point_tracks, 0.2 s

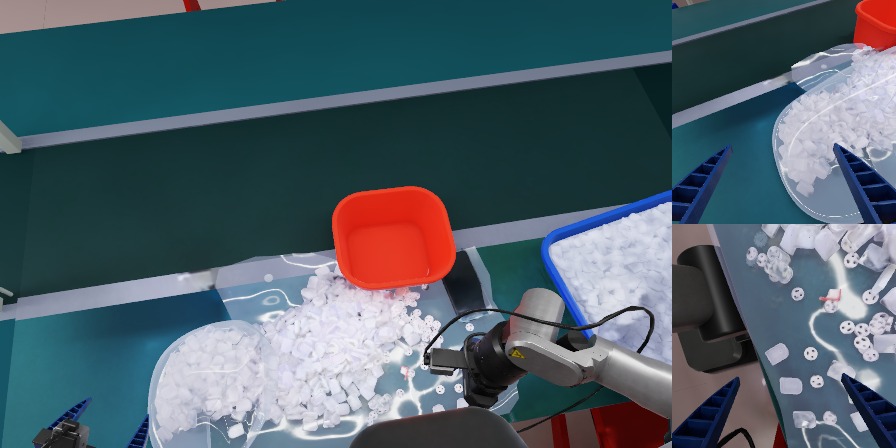R 239 337 983, -27 60 75, 13 -76 64, 102. L -374 323 841, 20 -49 85, 97 24 -8, 102. Camera 1102, 0 -42 -91
0: (486.9, 371.3, 0.892)
1: (457.5, 425.2, 0.943)
2: (455.7, 365.0, 1.022)
10: (69.0, 480.7, 0.739)
11: (148.9, 424.7, 0.836)
12: (81.9, 405.1, 0.846)

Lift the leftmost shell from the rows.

0: (469.9, 379.8, 0.893)
1: (448.7, 433.3, 0.949)
2: (440.5, 371.1, 1.023)
